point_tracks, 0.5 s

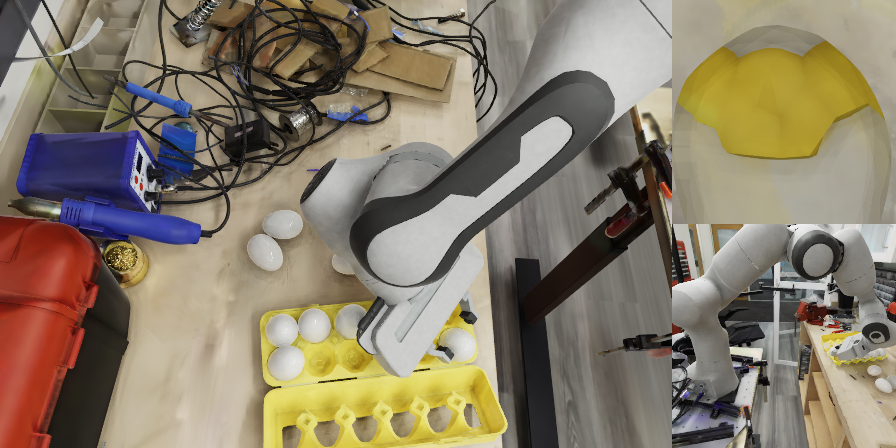R 161 147 660, 65 70 30, 60 -71 36, 51. Camera 711, 1 -45 -89
0: (401.9, 274.1, 0.624)
1: (442.7, 355.6, 0.647)
2: (469.9, 313.6, 0.672)

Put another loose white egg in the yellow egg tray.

0: (393.4, 256.4, 0.579)
1: (442.6, 338.6, 0.609)
2: (465.9, 290.6, 0.637)
